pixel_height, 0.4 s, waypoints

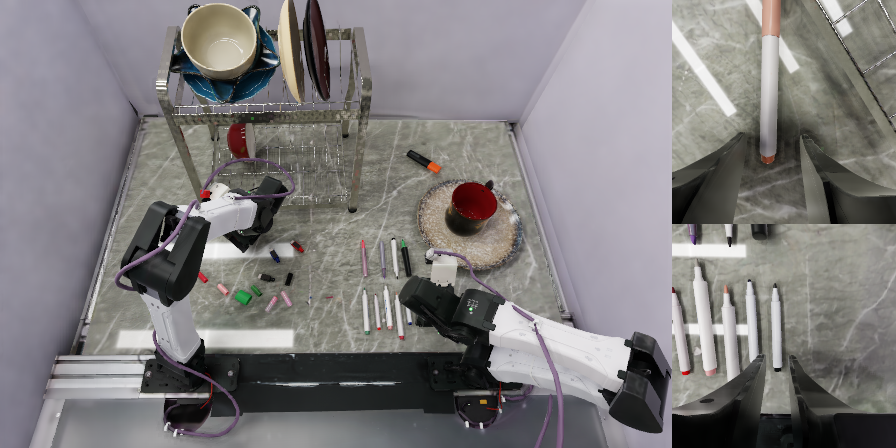R 220 895 309, -2 78 62, 100 0 3, 21. L -219 937 507, -53 77 35, 53 -3 85, 45. Camera 956, 2 87 50, 100 -2 0

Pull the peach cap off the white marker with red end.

R426306060500501499501 L241237016498501502499
